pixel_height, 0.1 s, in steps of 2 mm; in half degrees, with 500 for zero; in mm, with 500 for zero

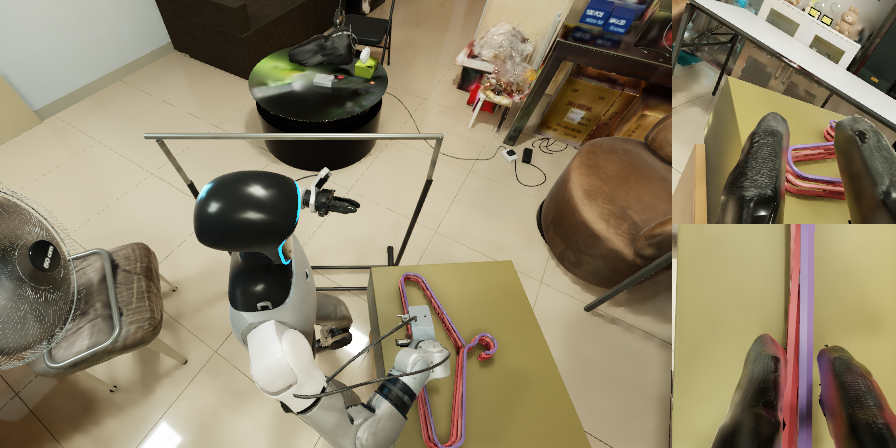R 188 789 226, 2 87 49, 100 -6 8, 15. L 47 658 524, 96 -5 -28, -27 -47 -84, 21. Camera 1584, 0 81 58, 100 0 0

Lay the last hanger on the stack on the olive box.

R414338400500500500501 L354208463500500500501
